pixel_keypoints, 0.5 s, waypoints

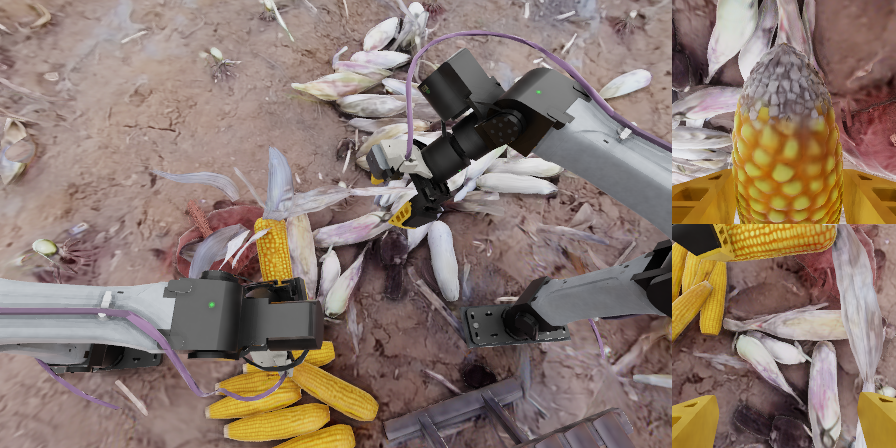R 80 -40 551, -66 49 57, -30 -87 39, 68. L -96 116 588, 13 -6 99, -98 17 13, 48. Camera 991, 4 -41 -91

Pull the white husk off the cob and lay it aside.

R614396503562502500541429505 L411672453437633458451632464
